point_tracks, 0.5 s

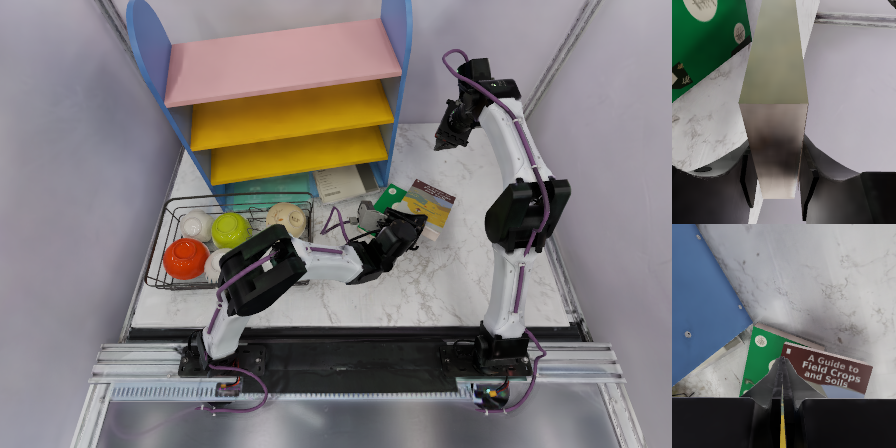R 272 -211 885, -7 1 100, 91 42 6, 0. L 211 -5 853, 44 -54 72, 24 -70 -68, 29. Camera 859, -3 -50 -87
0: (458.1, 131.2, 0.765)
1: (435.2, 142.8, 0.884)
2: (441.9, 146.1, 0.885)
10: (405.0, 250.3, 0.767)
11: (422.6, 215.3, 0.837)
12: (414.7, 228.7, 0.870)

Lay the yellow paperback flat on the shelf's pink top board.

0: (456.9, 133.3, 0.772)
1: (434.8, 145.7, 0.892)
2: (441.5, 148.8, 0.893)
10: (405.1, 256.0, 0.673)
11: (420.1, 213.9, 0.742)
12: (415.6, 224.4, 0.766)
